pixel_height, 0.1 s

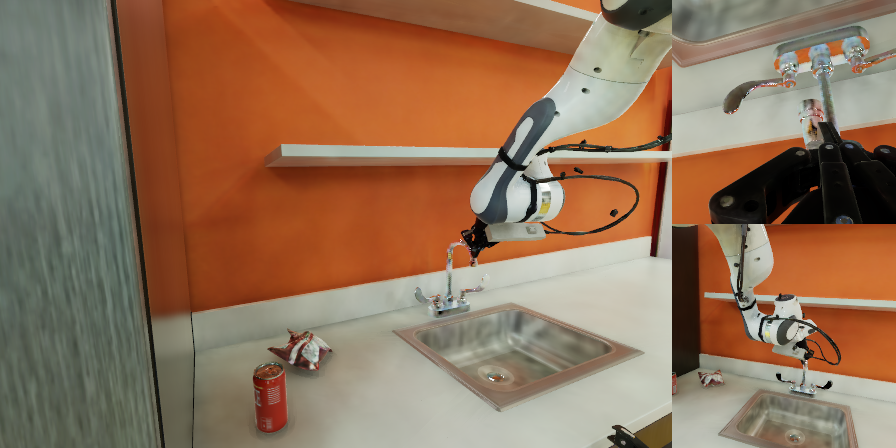R 395 217 919, -7 81 58, -99 0 -11, 0. Camera 547, 0 13 99, 100 3 0

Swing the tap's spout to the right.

R479250330500498500501
